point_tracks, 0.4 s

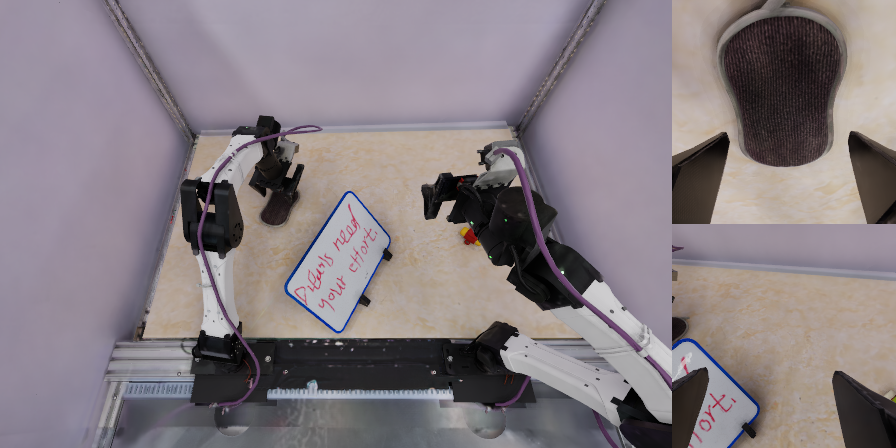R 220 -75 636, -20 -74 64, 98 -12 16, 88. L -174 -86 986, 15 34 93, 93 27 -25, 88. Camera 861, -4 -49 -87
0: (478.4, 232.5, 0.560)
1: (423.0, 188.5, 0.628)
2: (474.4, 182.6, 0.645)
10: (264.0, 176.6, 0.874)
11: (294.2, 200.0, 0.972)
12: (262.5, 190.9, 0.999)

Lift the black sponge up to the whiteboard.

0: (478.4, 232.4, 0.560)
1: (423.0, 188.4, 0.628)
2: (474.4, 182.5, 0.645)
10: (257.6, 182.7, 0.909)
11: (291.1, 204.2, 0.997)
12: (261.5, 198.0, 1.035)
